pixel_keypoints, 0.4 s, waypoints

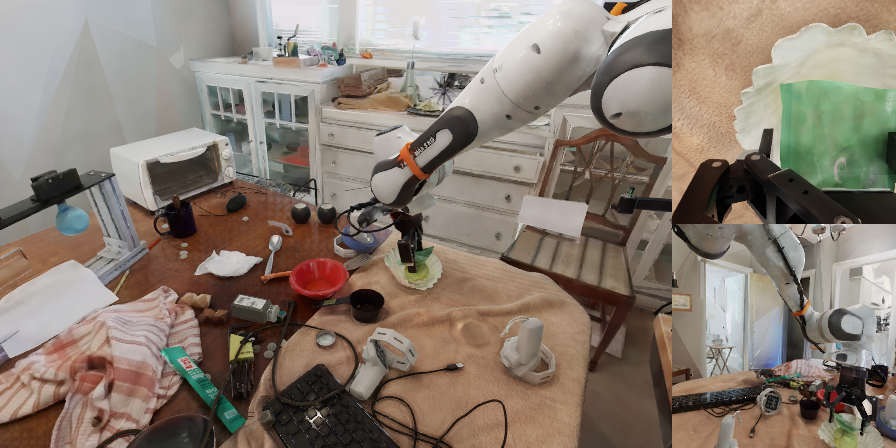R 205 97 918, 26 87 41, 37 -49 79, 81. Camera 625, -1 -86 -51

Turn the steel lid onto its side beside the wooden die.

R570478482575558486582527481
